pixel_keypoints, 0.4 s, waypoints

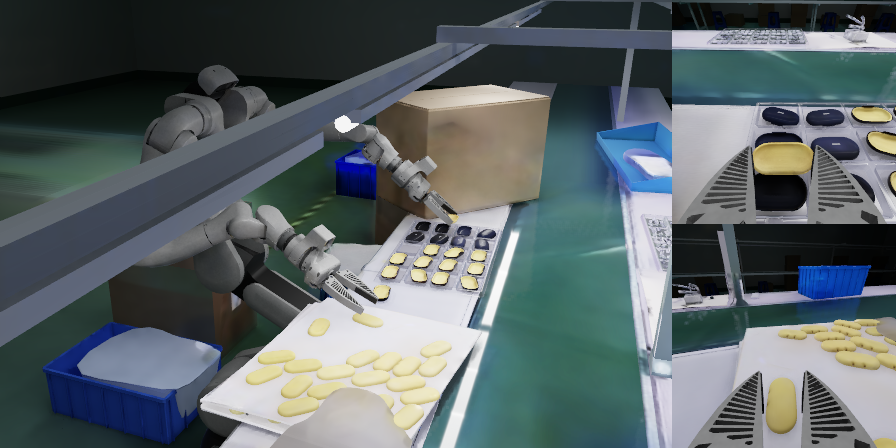R 70 188 1604, 75 56 -36, -58 28 -76, 53. L 380 -25 2228, 73 68 -2, -32 32 -89, 79. Camera 803, 0 -94 -34

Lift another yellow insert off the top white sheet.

R492575501537611503520630500 L588453501612496504616484499
